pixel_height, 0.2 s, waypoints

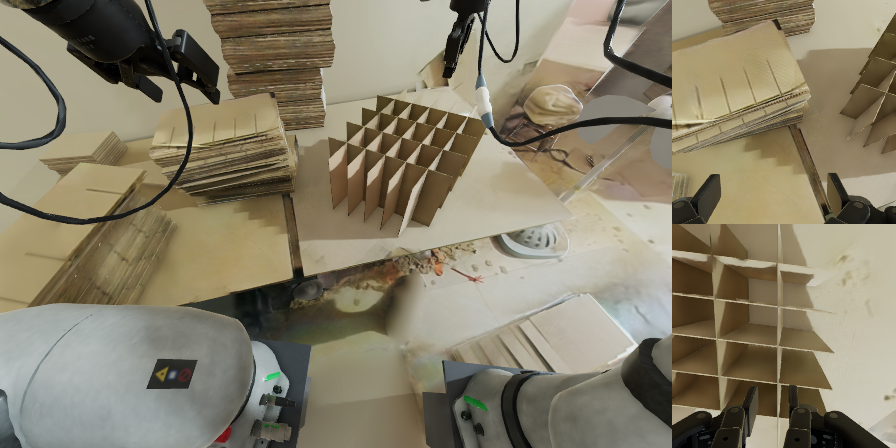R 264 288 643, 1 100 -1, 50 0 86, 29. L -234 183 364, 3 88 48, 99 3 -12, 89. Camera 588, -4 83 56, 100 5 0

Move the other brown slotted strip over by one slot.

R450070300501500501499
